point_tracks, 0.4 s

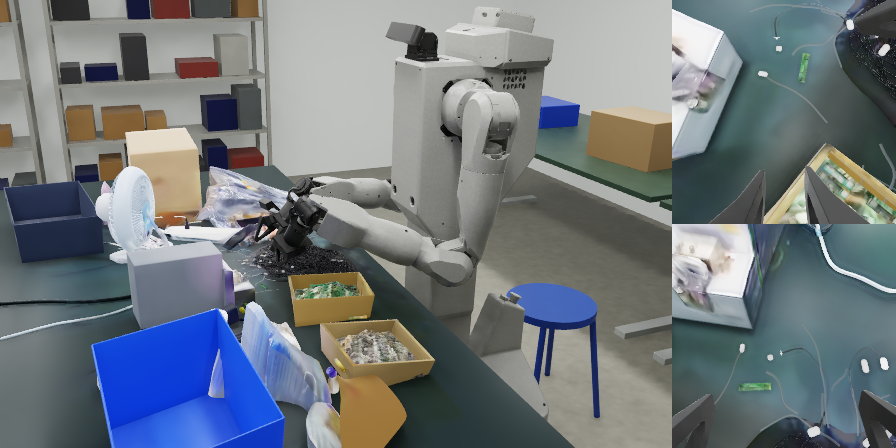R -218 58 2076, -60 77 -19, -59 -27 76, 89. L -154 106 1933, -38 68 62, 68 -26 69, 24. Camera 892, 0 -94 -34
0: (289.6, 212.8, 2.099)
1: (274.8, 248.0, 2.034)
2: (256.7, 237.7, 2.117)
10: (296.9, 232.6, 1.858)
11: (288.2, 258.5, 1.948)
12: (276.9, 263.1, 1.918)

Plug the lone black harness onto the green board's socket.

0: (280.9, 216.2, 2.076)
1: (271.1, 255.2, 2.023)
2: (251.3, 244.5, 2.102)
10: (310.0, 237.7, 1.814)
11: (298.5, 262.2, 1.906)
12: (287.4, 267.3, 1.874)
